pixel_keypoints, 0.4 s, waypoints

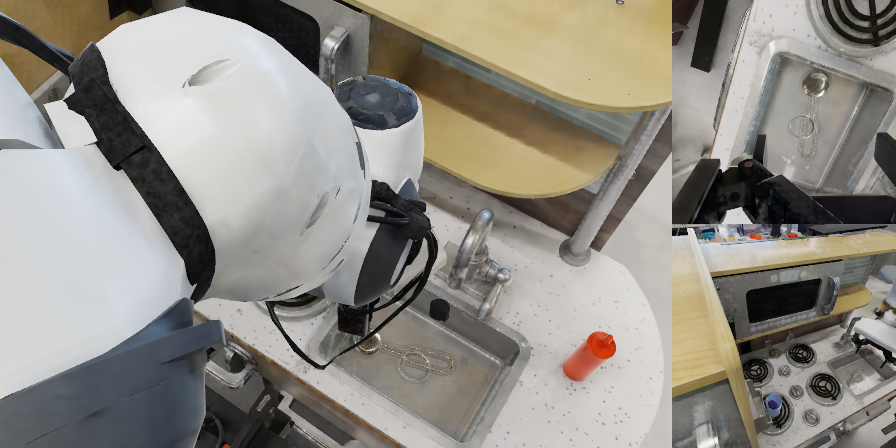R 34 82 857, 0 52 86, 24 -83 50, 80. Camera 911, 0 -51 -86

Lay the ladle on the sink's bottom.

R535529503520665502540549504
